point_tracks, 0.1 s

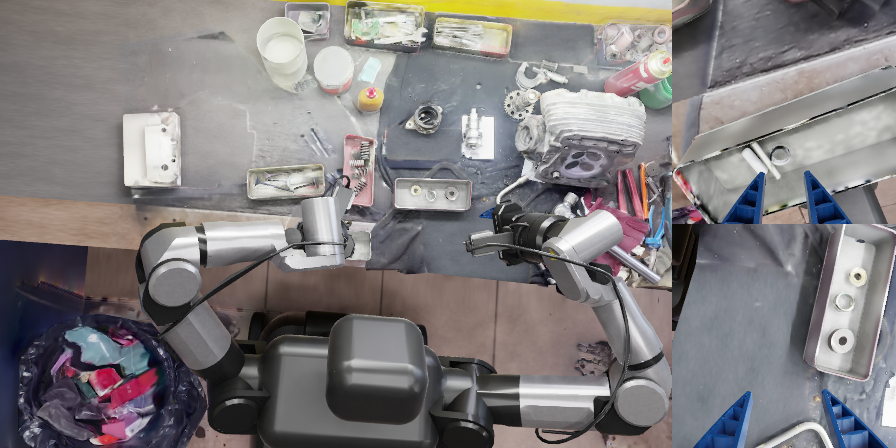R 311 8 1280, -33 -8 94, -21 -97 -15, 45. L -22 43 1339, 0 5 100, 94 35 -2, 24. Camera 1403, 0 -5 -100
0: (523.2, 232.9, 1.167)
1: (490.0, 242.9, 1.285)
2: (484.6, 212.4, 1.275)
10: (324.6, 243.0, 1.220)
11: (335.3, 247.8, 1.339)
12: (316.1, 240.7, 1.340)

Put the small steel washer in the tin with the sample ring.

0: (541.4, 242.4, 1.160)
1: (499.7, 250.7, 1.273)
2: (501.3, 218.8, 1.267)
10: (324.5, 242.9, 1.220)
11: (335.0, 247.7, 1.339)
12: (316.1, 240.7, 1.340)
